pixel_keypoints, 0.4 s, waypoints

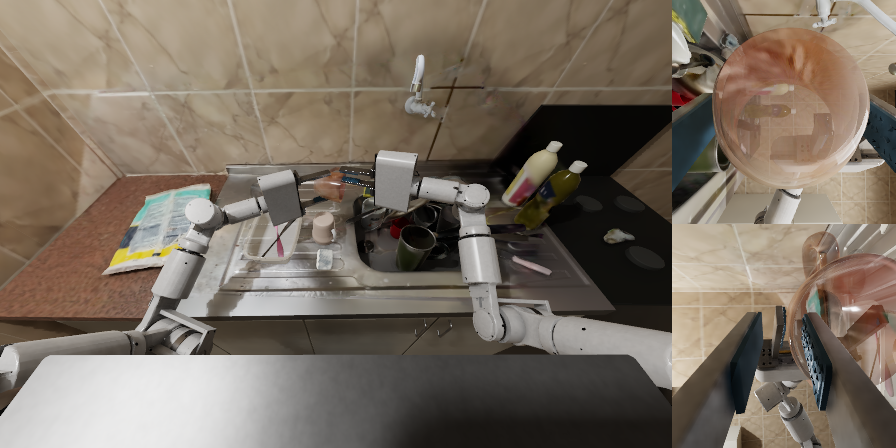R 25 -135 617, -90 -23 36, 11 68 72, 23. L -29 -112 662, 91 -32 28, 0 -66 -75, 80. Base. Head 0 49. Camera 614, 0 -66 -75

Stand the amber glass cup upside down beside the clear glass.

R575440488531433525533446513 L446451498487422525484456513 B500500500
